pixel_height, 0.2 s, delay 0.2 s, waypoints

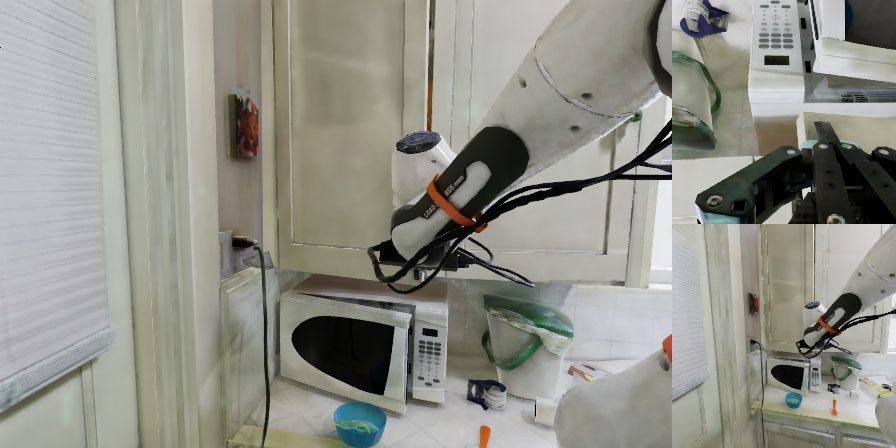R 181 192 789, 17 76 63, -96 -2 28, 0. Camera 568, 0 11 99, 100 -1 0

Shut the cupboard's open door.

R417264379499494497499
